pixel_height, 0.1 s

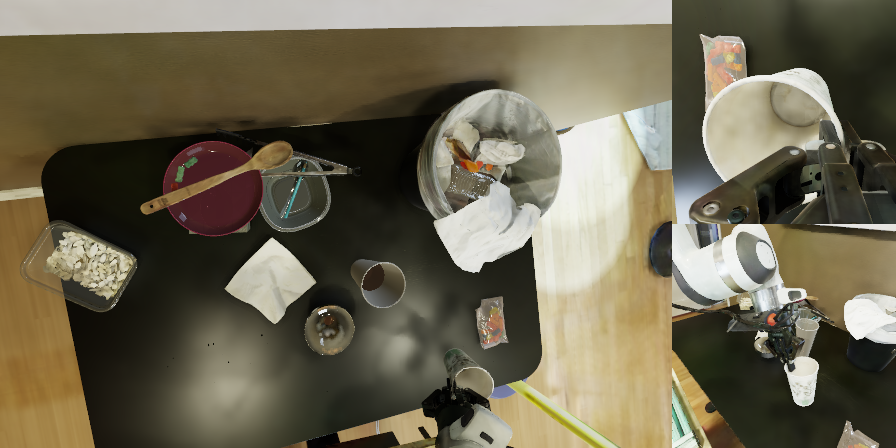R 394 635 -387, 44 89 9, -87 45 -19, 7. Camera 821, 21 98 -5, 98 -21 0

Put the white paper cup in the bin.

R465407245501499499499
